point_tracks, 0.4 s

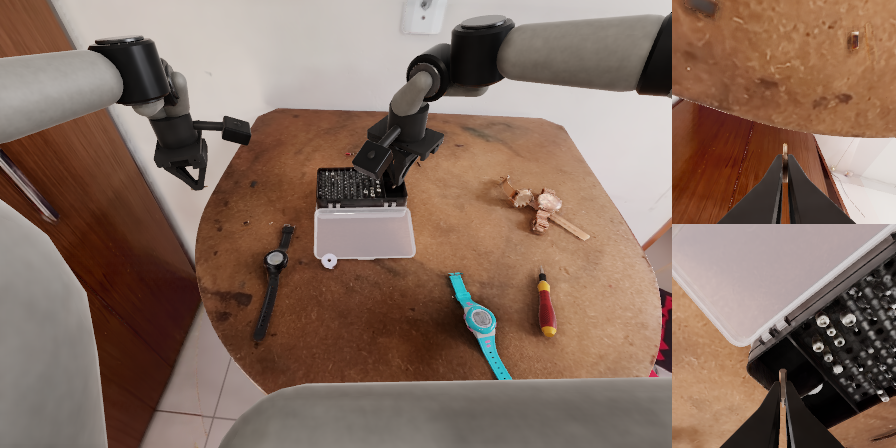R 108 -79 574, 2 68 73, -77 -45 44, 3. L -242 -70 579, 1 69 73, 25 70 -66, 3. Base. Camera 443, -2 -68 -73
0: (408.0, 114.5, 0.486)
1: (404.2, 181.2, 0.569)
2: (392.7, 176.0, 0.579)
10: (171.8, 121.1, 0.492)
11: (197.1, 187.9, 0.572)
12: (197.4, 179.6, 0.587)
base: (0.000, 0.000, 0.000)

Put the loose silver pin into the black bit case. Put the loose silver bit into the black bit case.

0: (405.4, 115.6, 0.489)
1: (400.5, 181.0, 0.574)
2: (390.4, 176.3, 0.582)
10: (171.9, 121.2, 0.492)
11: (197.1, 187.4, 0.573)
12: (197.4, 180.3, 0.586)
